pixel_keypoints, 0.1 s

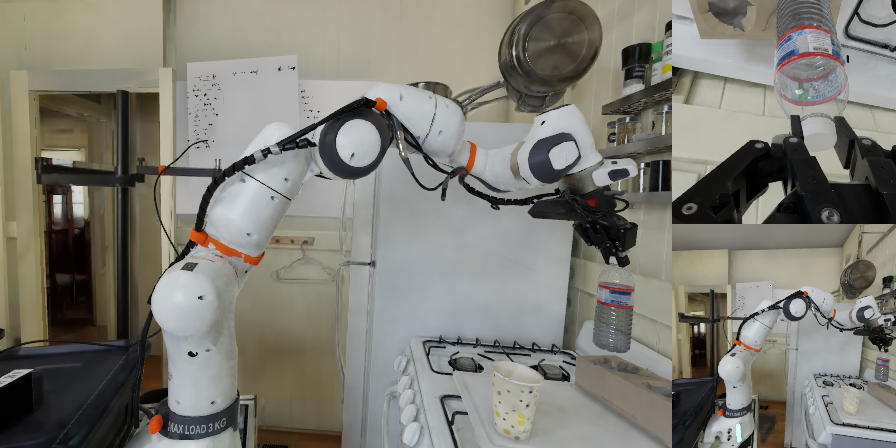R 593 75 751, 46 88 11, -10 -7 99, 27. Camera 476, 4 -100 -7

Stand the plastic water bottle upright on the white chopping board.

R747477486773553504764551468
